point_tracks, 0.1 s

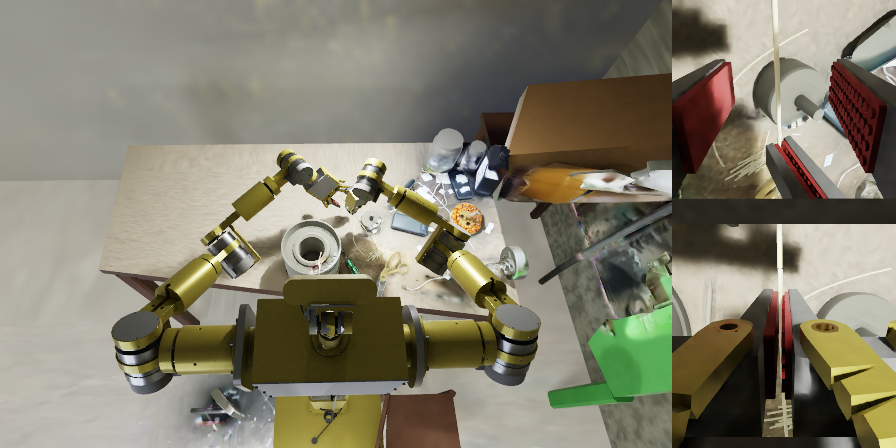R 61 -49 1416, -14 31 94, 82 -50 29, 2. L 26 -90 1435, 49 28 83, 75 -63 -23, 48. Camera 1372, 2 -47 -88
0: (359.4, 198.0, 1.303)
1: (350.5, 211.9, 1.413)
2: (355.4, 209.0, 1.419)
10: (326.4, 187.6, 1.336)
11: (350.1, 193.3, 1.427)
12: (336.1, 205.3, 1.442)

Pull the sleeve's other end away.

0: (359.5, 197.9, 1.303)
1: (350.6, 211.9, 1.413)
2: (355.5, 208.9, 1.419)
10: (326.4, 187.6, 1.336)
11: (350.0, 193.5, 1.427)
12: (336.3, 205.2, 1.442)
